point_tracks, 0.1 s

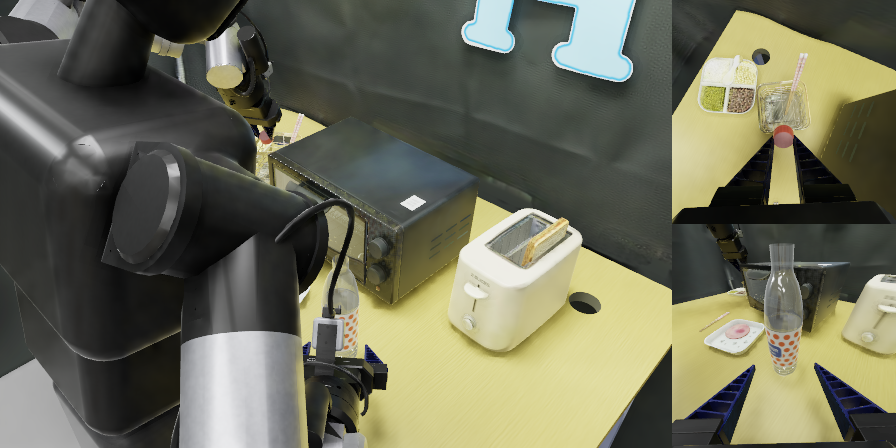R 2 193 937, 7 -34 94, 100 4 -6, 88. L -161 -201 1355, 18 38 91, 95 17 -26, 29. Camera 821, 0 -79 -61
0: (331.4, 393.7, 0.825)
1: (303.3, 345.7, 0.941)
2: (372.1, 349.3, 0.934)
10: (248.1, 105.3, 1.246)
11: (274.9, 136.5, 1.348)
12: (255.1, 133.7, 1.361)

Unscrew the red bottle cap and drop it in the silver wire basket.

0: (331.3, 393.9, 0.825)
1: (303.2, 345.8, 0.941)
2: (372.1, 349.4, 0.934)
10: (253.3, 113.7, 1.273)
11: (277.6, 143.5, 1.377)
12: (260.7, 141.1, 1.388)
